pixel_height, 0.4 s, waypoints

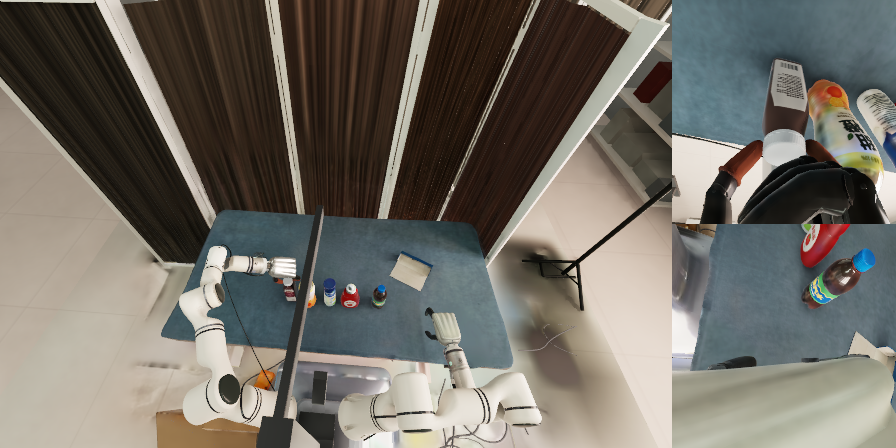R 346 1098 396, -47 80 37, 3 -40 91, 53, tips -4 96 122, -14 138 139, -22 88 97, -31 92 71, -55 89 70. L -196 1105 578, 8 94 -33, 98 0 22, 37, tips 23 90 121, 44 126 143, 43 80 90, 57 86 78, 70 89 63. Camera 1264, 0 78 62, 100 0 0

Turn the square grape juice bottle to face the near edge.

R427324165500500500505t500500499i500499500 L288280160500500500524t501496504i499507501
